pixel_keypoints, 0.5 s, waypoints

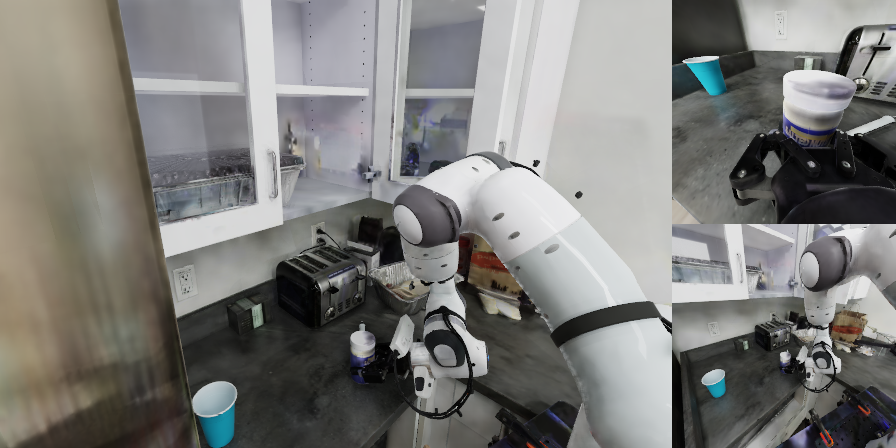R 59 390 947, -87 21 44, 37 -29 88, 68. Camera 738, 0 -94 -34

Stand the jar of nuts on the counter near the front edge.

R561707510518715529523698491
